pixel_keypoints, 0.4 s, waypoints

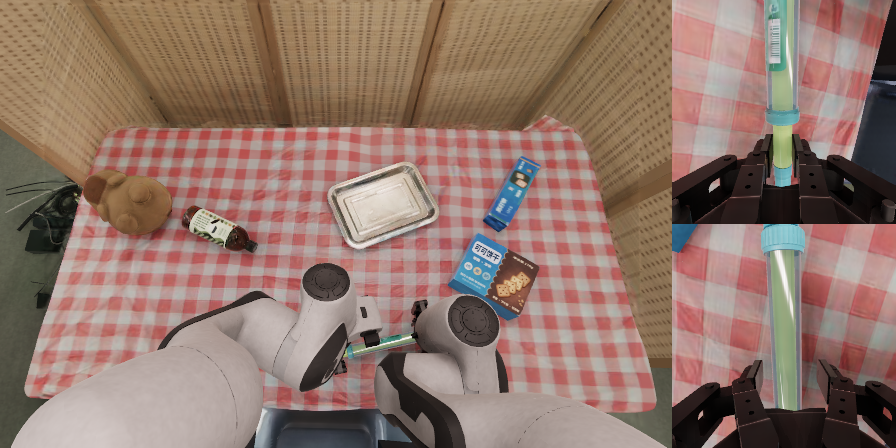R 185 248 801, 0 36 93, 18 92 -35, 48. L 0 277 789, 4 60 80, 19 78 -59, 17. Camera 884, 0 -36 -93

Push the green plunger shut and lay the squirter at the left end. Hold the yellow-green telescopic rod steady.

R602654430584640440592685441 L490663490495699497492686485
